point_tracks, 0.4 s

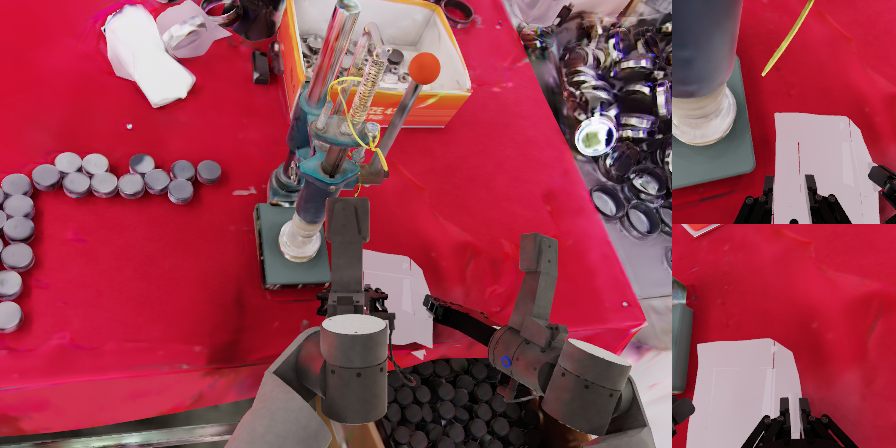R 141 114 822, -49 -23 84, 80 26 54, 9. L 24 92 774, 7 -15 99, 100 -1 -8, 28. Camera 718, 26 -50 -83
0: (494.0, 335.5, 0.721)
1: (426.5, 301.0, 0.814)
2: (440.6, 304.8, 0.830)
10: (349.7, 320.0, 0.655)
11: (371.7, 292.0, 0.772)
12: (336.4, 292.2, 0.775)

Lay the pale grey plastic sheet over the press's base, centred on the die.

0: (494.2, 335.4, 0.721)
1: (428.8, 301.4, 0.816)
2: (438.6, 304.0, 0.827)
10: (350.6, 318.1, 0.660)
11: (372.2, 290.7, 0.777)
12: (337.5, 290.8, 0.780)
